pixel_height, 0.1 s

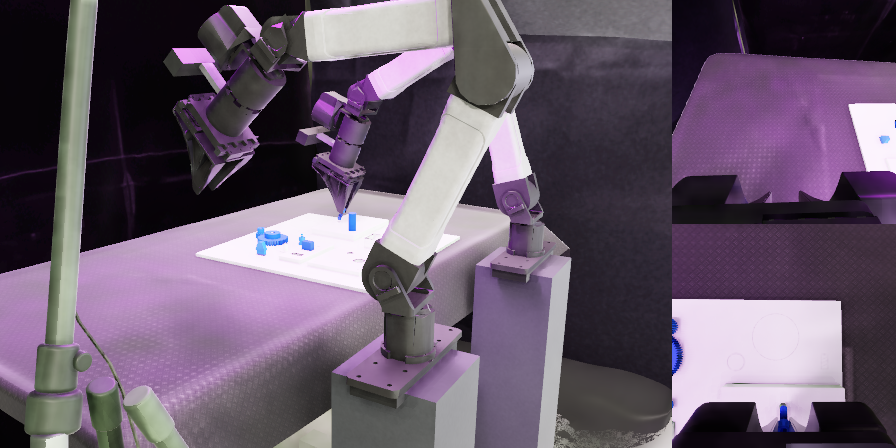R 16 329 1398, -34 92 21, 52 0 85, 10. L -181 183 919, -63 67 40, 53 -1 85, 28. Camera 382, 0 25 97, 100 0 0

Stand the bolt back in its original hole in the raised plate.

R342208052500500500490 L207185199500500500499
